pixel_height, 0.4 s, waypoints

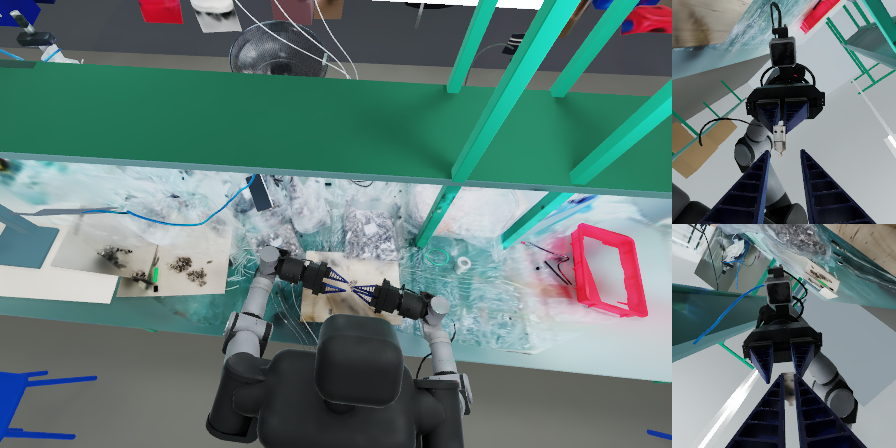R 92 1192 336, -94 5 35, -24 62 -75, 11. L 53 1176 343, 96 13 -23, 26 -64 72, 30. Camera 1367, 2 89 45, 100 -2 0

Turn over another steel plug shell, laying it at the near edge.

R356289174506500504489 L348288189500501500501
